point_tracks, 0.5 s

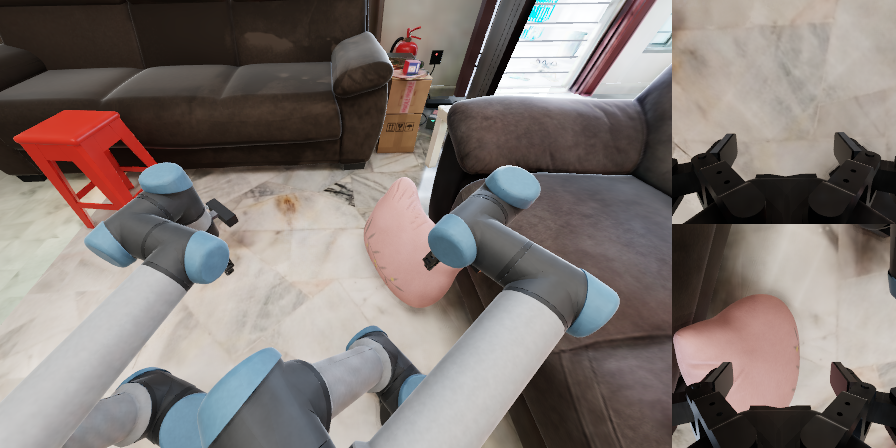R 274 91 653, -5 53 85, -89 35 -27, 85. L -316 104 688, 2 66 75, 76 48 -44, 85. Camera 914, -1 -68 -74
0: (464.5, 236.4, 0.552)
1: (458.0, 251.4, 0.667)
2: (426.2, 267.3, 0.639)
10: (201.5, 234.6, 0.598)
11: (231.1, 273.2, 0.665)
12: (209.4, 252.2, 0.711)

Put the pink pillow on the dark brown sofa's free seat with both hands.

0: (464.4, 236.5, 0.552)
1: (457.9, 251.4, 0.668)
2: (426.1, 267.5, 0.639)
10: (252.8, 187.3, 0.630)
11: (272.0, 232.6, 0.684)
12: (265.8, 208.3, 0.753)
